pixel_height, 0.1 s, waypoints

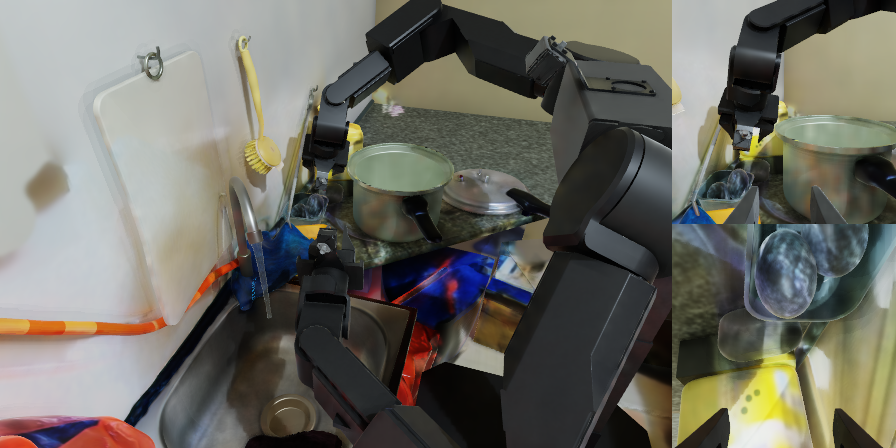R -34 509 971, -13 84 52, -99 -17 3, 50. L 0 437 611, 11 -25 96, 99 -1 -12, 24. Camera 656, 0 57 82, 100 0 0

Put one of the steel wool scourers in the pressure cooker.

R319174138499500501499 L336232219500500500501
